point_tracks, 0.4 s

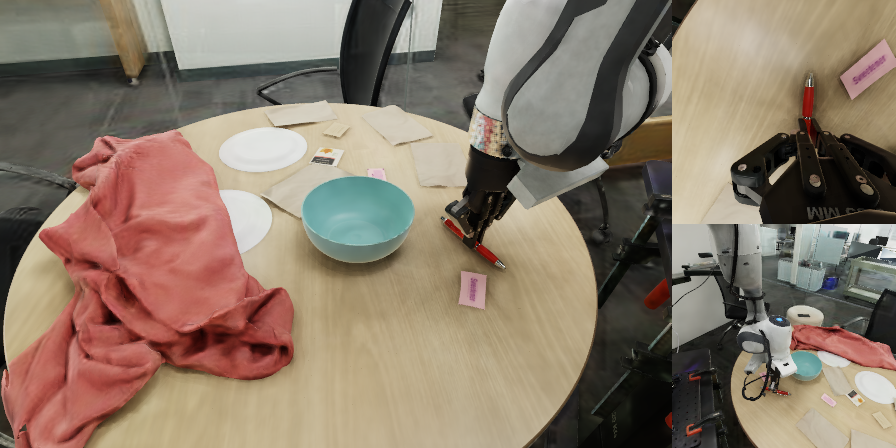R 217 22 629, 1 76 65, -87 34 -37, 11. Camera 447, -1 -76 -65
0: (492.0, 173.9, 0.551)
1: (480.8, 234.3, 0.635)
2: (466.3, 241.2, 0.624)

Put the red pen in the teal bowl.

0: (475.6, 124.5, 0.504)
1: (463.3, 198.2, 0.586)
2: (452.6, 202.6, 0.579)
